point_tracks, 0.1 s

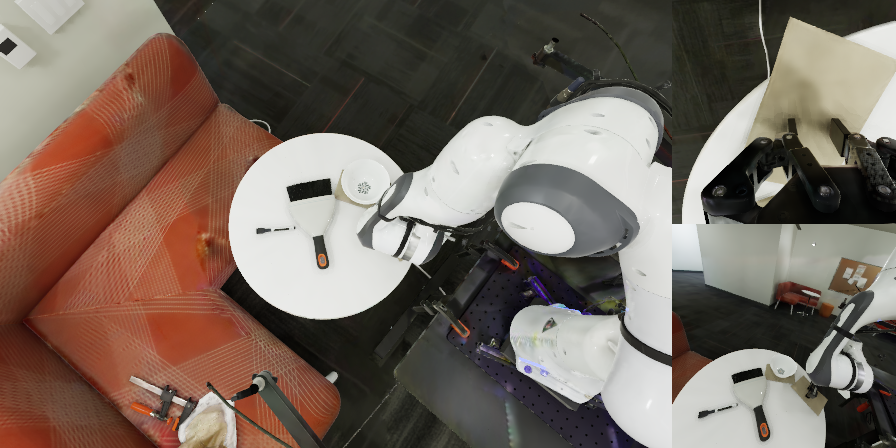R 200 18 1009, -1 22 97, -67 72 -17, 39. Camera 998, 0 -23 -97
0: (409.1, 220.6, 0.892)
1: (406.3, 222.8, 1.014)
2: (394.1, 236.6, 1.004)

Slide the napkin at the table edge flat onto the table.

0: (403.2, 232.1, 0.888)
1: (401.5, 233.3, 1.009)
2: (389.1, 247.3, 0.999)
